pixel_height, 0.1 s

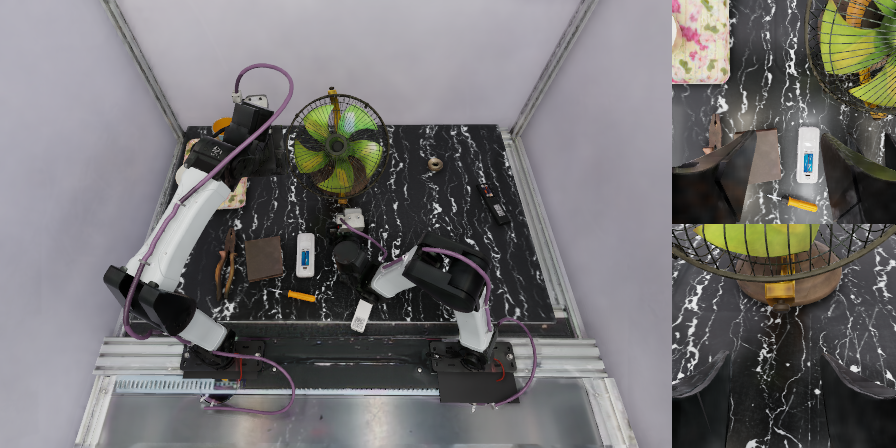R 5 858 510, -8 8 99, 100 2 7, 69. L -169 645 539, 0 66 75, 100 -5 4, 56. Camera 951, -2 86 51, 100 2 0

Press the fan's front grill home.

R346228087499501496501 L266163306500500500499
